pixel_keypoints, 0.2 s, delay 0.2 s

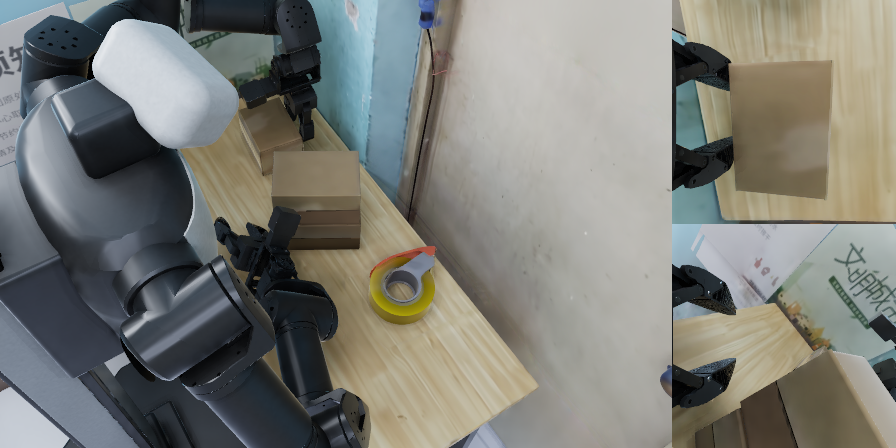R -215 -3 1384, -41 -46 79, 83 18 54, 59. L -89 -228 1568, -5 44 90, -43 -82 38, 59. Camera 1217, 0 -57 -82

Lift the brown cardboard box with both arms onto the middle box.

R403522513368478512404491514 L442311506422341497445378505
